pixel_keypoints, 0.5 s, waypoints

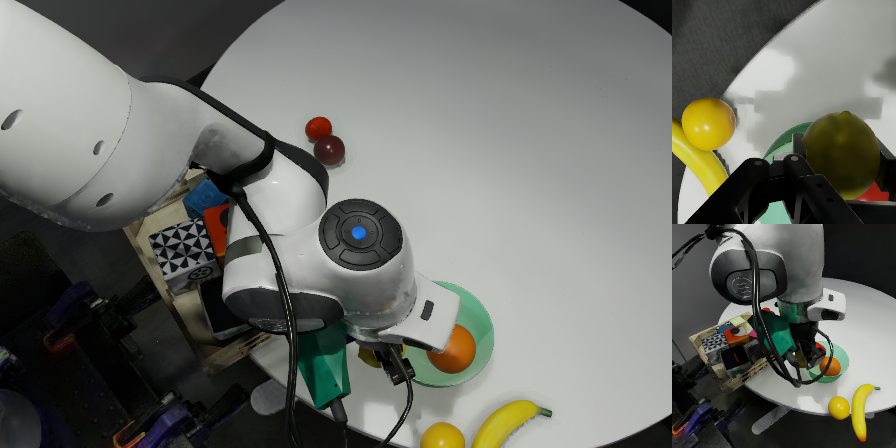R 61 160 890, 11 45 89, -38 -80 45, 48. Camera 986, 0 -49 -87

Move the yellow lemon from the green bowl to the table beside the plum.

R529403597539483597531459575
